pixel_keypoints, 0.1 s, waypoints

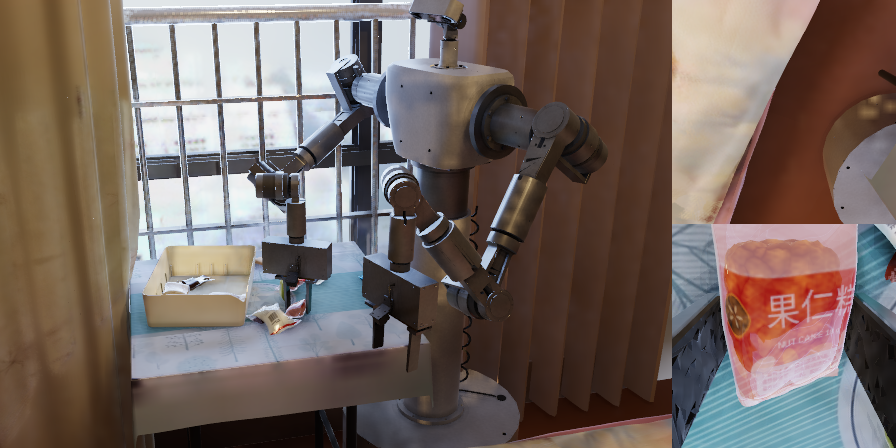R -94 205 1888, 0 94 35, -96 -9 26, 45. L 112 244 1443, -3 94 34, -57 -30 77, 94. Camera 860, 0 -94 -34

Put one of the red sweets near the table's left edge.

R461538494473608495451603494 L562606500540673500578711500
